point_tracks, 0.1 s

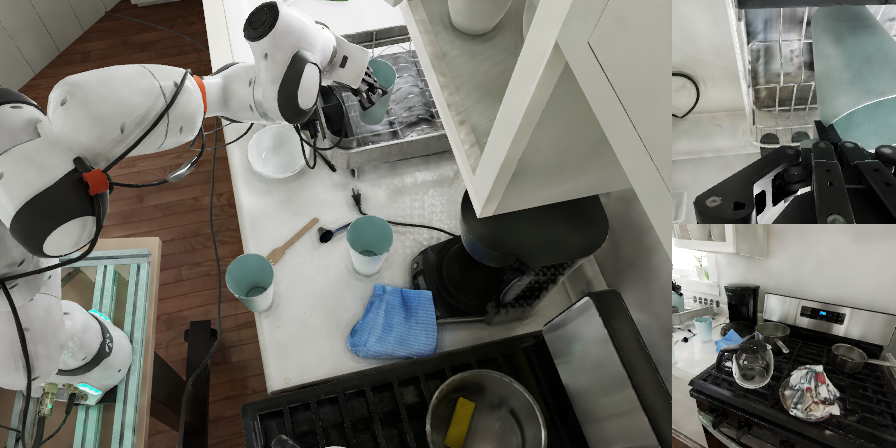R 86 -260 1159, 58 12 81, -27 -90 33, 2. Camera 1136, 0 -45 -89
0: (345.4, 70.9, 1.062)
1: (381.9, 95.9, 1.155)
2: (378.5, 86.4, 1.162)

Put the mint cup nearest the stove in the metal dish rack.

0: (351.9, 71.8, 1.071)
1: (386.8, 97.2, 1.164)
2: (384.1, 88.6, 1.171)
